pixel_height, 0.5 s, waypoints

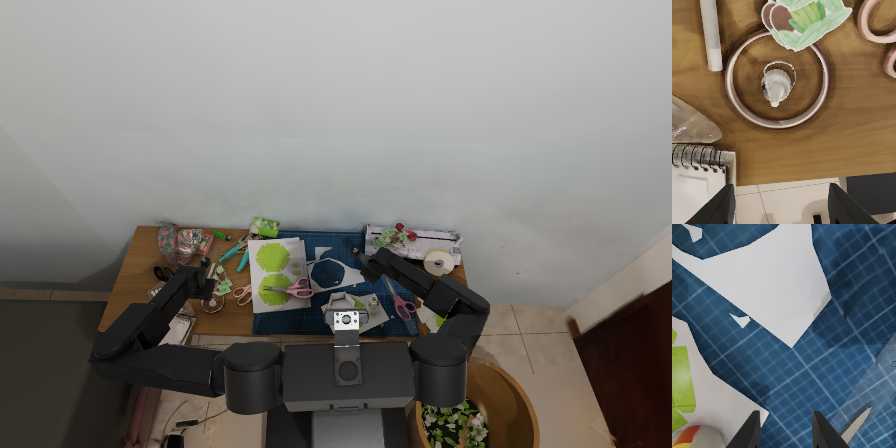R 152 1263 647, -14 98 14, 61 -3 79, 26. L -436 1237 544, 0 100 1, 99 0 -13, 45. Camera 1354, 2 82 57, 100 -2 0

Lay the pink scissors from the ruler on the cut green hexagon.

R407303064493541498501 L204297116500500500501
